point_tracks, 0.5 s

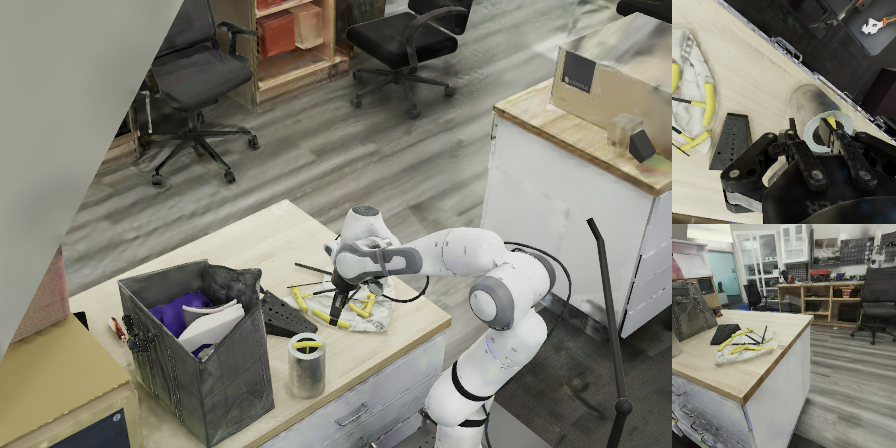R -2 248 2394, -21 82 52, -22 48 -85, 36. Camera 1827, 1 -81 -59
0: (345.2, 281.6, 2.331)
1: (337.7, 311.4, 2.417)
2: (333.0, 323.3, 2.370)

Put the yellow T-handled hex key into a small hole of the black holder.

0: (326.1, 293.9, 2.294)
1: (314.0, 321.5, 2.382)
2: (313.8, 335.6, 2.336)
